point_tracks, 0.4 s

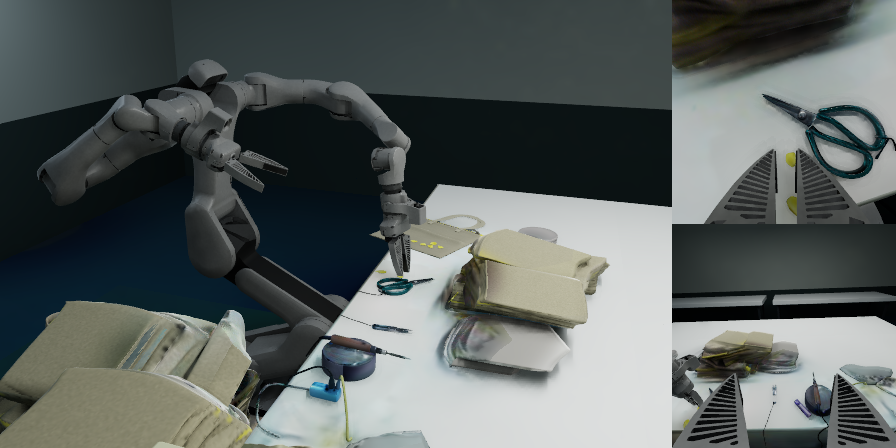R -152 -108 1529, 87 46 -16, -35 35 -87, 119. L 200 136 1913, 14 96 24, -61 28 -74, 25. Camera 808, 0 -94 -34
0: (229.7, 156.5, 1.548)
1: (284.4, 170.7, 1.589)
2: (259.1, 187.5, 1.468)
10: (398.2, 231.0, 1.884)
11: (398.9, 272.0, 1.896)
12: (406.9, 267.0, 1.930)

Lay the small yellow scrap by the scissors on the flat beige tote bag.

10: (397.6, 232.2, 1.881)
11: (398.3, 273.2, 1.894)
12: (406.3, 268.2, 1.927)
